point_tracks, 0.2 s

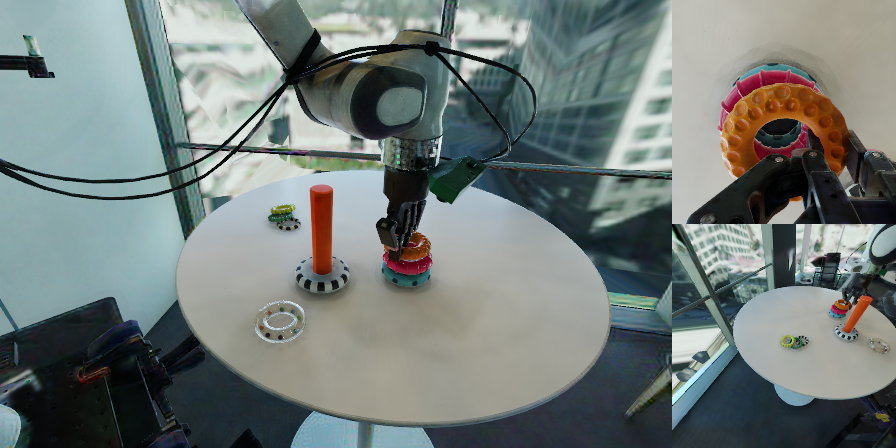R 115 50 617, 0 88 48, -61 38 -69, 21. Camera 417, 1 -88 -48
0: (405.1, 190.9, 0.559)
1: (404.1, 246.6, 0.631)
2: (393.1, 256.5, 0.603)

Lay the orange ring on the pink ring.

0: (408.0, 192.8, 0.566)
1: (403.4, 250.0, 0.631)
2: (398.1, 254.9, 0.617)
